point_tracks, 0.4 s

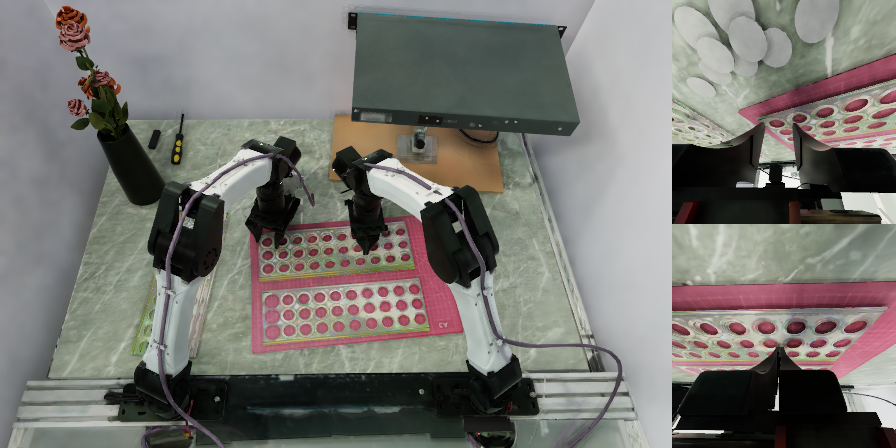R 69 54 1056, -1 53 85, 99 -8 6, 0. L -157 34 1065, -3 54 84, 94 30 -16, 43. Camera 949, 1 -52 -85
0: (369.3, 219.4, 0.954)
1: (361.5, 247.5, 1.056)
2: (370.0, 246.7, 1.057)
10: (263.8, 209.4, 0.964)
11: (281.5, 242.5, 1.060)
12: (256.7, 234.4, 1.070)

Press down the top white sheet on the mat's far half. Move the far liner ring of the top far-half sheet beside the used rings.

0: (370.2, 220.8, 0.956)
1: (362.2, 248.9, 1.057)
2: (370.8, 248.2, 1.059)
10: (263.8, 210.2, 0.968)
11: (277.2, 241.3, 1.066)
12: (261.4, 236.2, 1.072)
